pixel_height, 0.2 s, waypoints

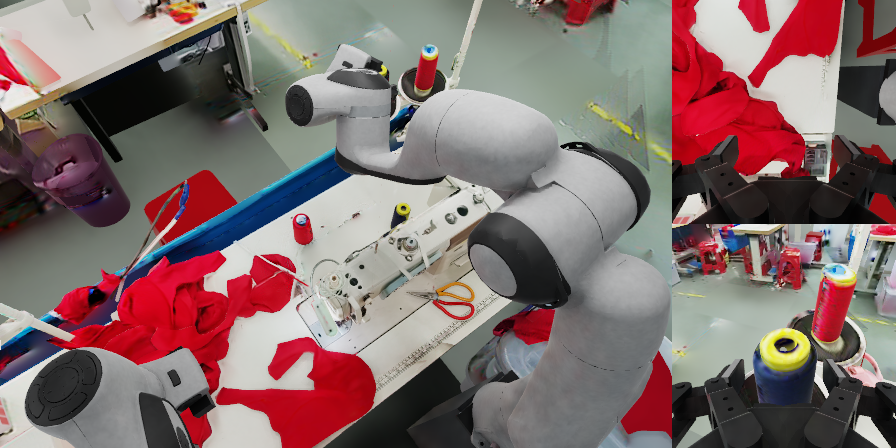R 98 709 765, 50 50 71, 82 0 -57, 70. L -246 740 49, 1 100 -3, 58 -3 -82, 85. Camera 1037, 0 88 48, 100 0 0

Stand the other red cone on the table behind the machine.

R378081330500501500499
